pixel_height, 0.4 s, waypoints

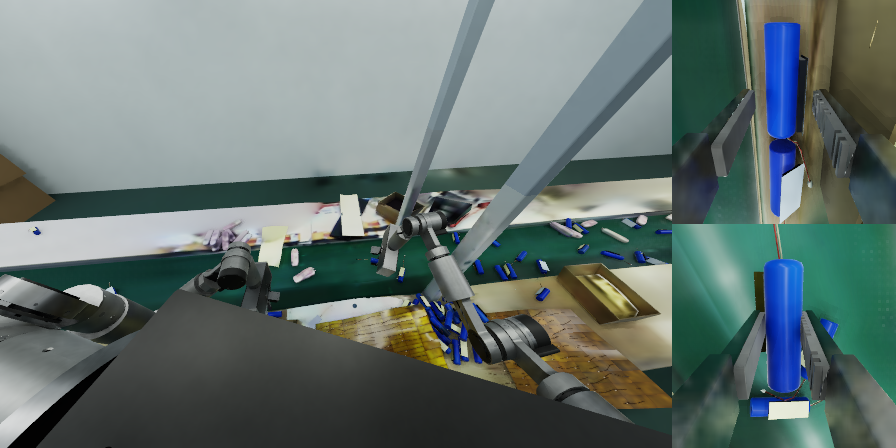R 173 650 419, -7 96 27, 28 -24 93, 20. L -230 673 229, 1 99 -12, 11 -12 -99, 34. Base. Head 14 46. Camera 716, 0 72 70, 100 0 0

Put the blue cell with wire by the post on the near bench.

R385279092496547500480 L270300083505472508504 B500500500 E500500
